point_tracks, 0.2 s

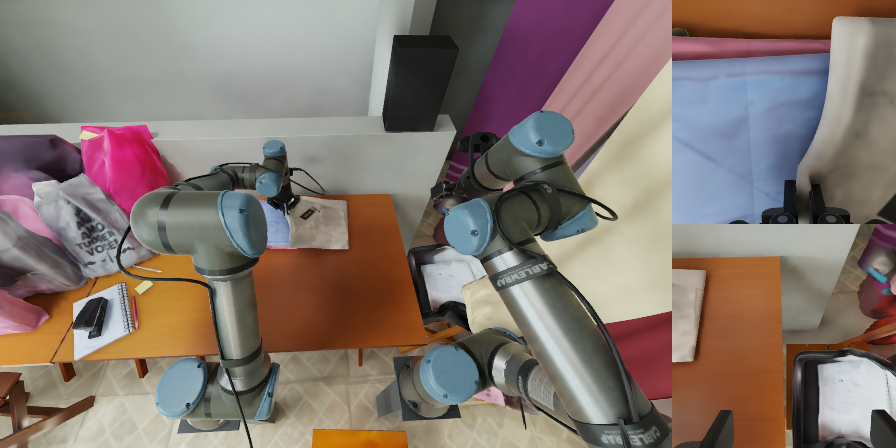R 307 -64 703, -2 22 97, 100 -1 3, 88. L -208 -50 1110, -1 63 78, 99 -7 7, 10. Camera 919, 0 -62 -78
0: (476.7, 182.9, 0.586)
1: (432.0, 200.1, 0.701)
2: (472.2, 199.6, 0.705)
10: (281.9, 191.2, 1.017)
11: (289.8, 211.8, 1.111)
12: (282.7, 212.3, 1.109)

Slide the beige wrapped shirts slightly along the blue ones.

0: (476.7, 182.9, 0.586)
1: (432.0, 200.1, 0.701)
2: (472.3, 199.6, 0.705)
10: (281.7, 190.7, 1.015)
11: (288.5, 211.4, 1.110)
12: (283.6, 211.7, 1.108)
